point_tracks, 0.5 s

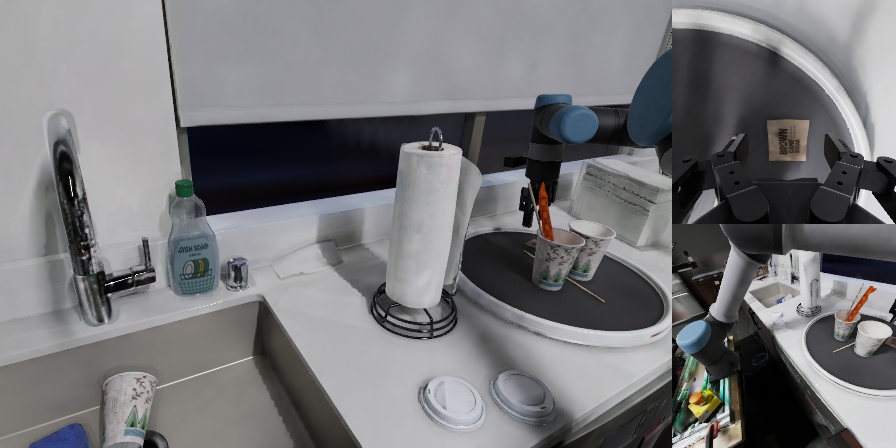R 507 -12 1024, 2 94 34, 78 -22 58, 68. Camera 472, 5 -91 -41
0: (542.2, 172.8, 0.984)
1: (526.2, 223.0, 0.999)
2: (543.4, 215.6, 1.050)

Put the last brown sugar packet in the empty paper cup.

0: (540.1, 191.6, 1.001)
1: (524.3, 240.6, 1.015)
2: (541.6, 232.7, 1.066)
